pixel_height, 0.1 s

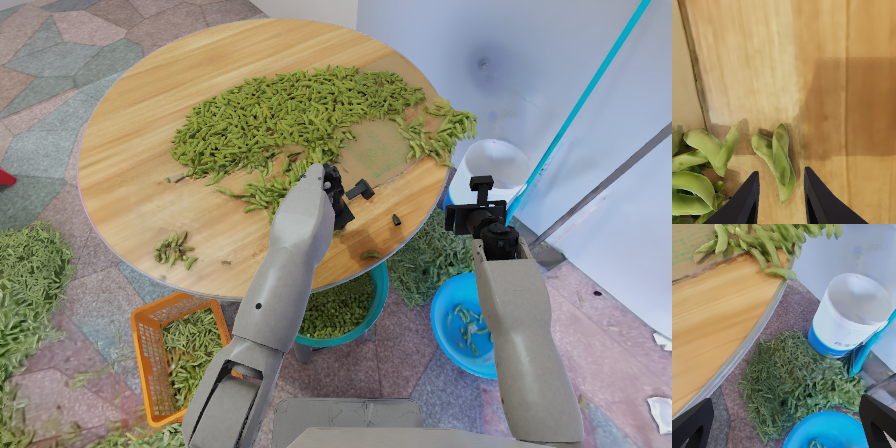R 341 707 440, 8 60 80, 99 -14 0, 89. L 15 744 413, 18 98 11, 48 1 -88, 27. Base. Camera 795, 1 88 48, 100 -1 0

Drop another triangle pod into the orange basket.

L337224043500500500501
